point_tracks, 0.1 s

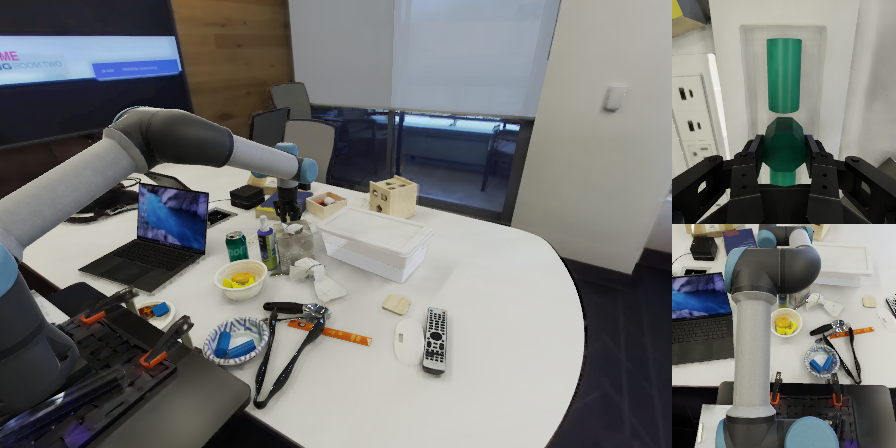R -180 3 1297, -3 93 37, 81 24 -54, 35. Camera 641, -4 -89 -45
0: (287.7, 194.4, 1.253)
1: (283.2, 223.1, 1.312)
2: (293.9, 226.6, 1.282)

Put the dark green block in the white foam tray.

0: (287.7, 194.5, 1.253)
1: (281.8, 222.6, 1.317)
2: (295.2, 227.1, 1.279)
